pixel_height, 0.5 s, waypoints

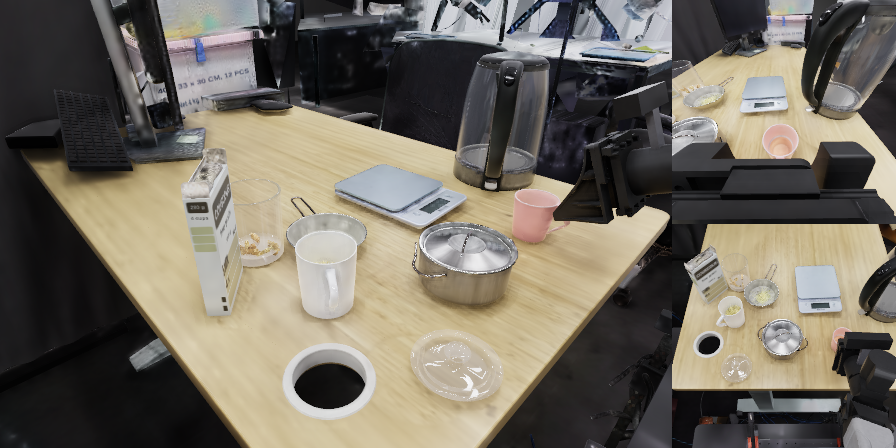R 328 286 534, -58 43 69, 76 0 64, 39. Camera 348, -1 49 87, 100 2 0

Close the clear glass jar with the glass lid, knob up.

R602216090501492503499
